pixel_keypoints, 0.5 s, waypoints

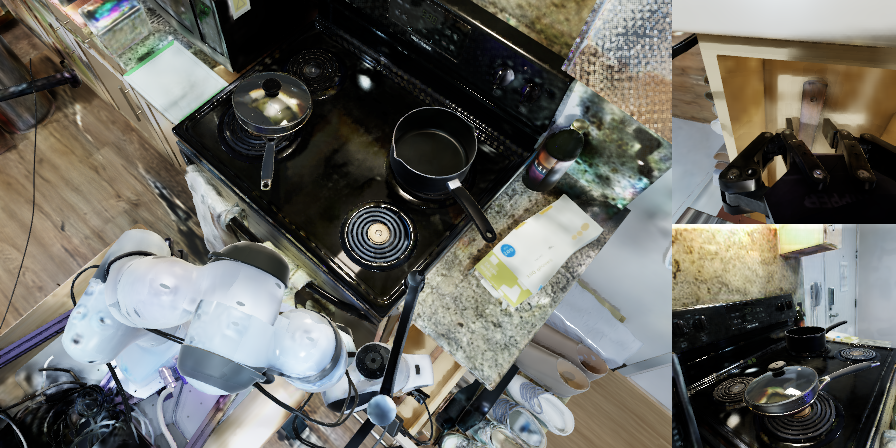R 179 398 1237, 32 42 85, -72 -48 50, 44. Camera 1190, 0 -42 -91

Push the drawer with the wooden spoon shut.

R550735413576761418553733422
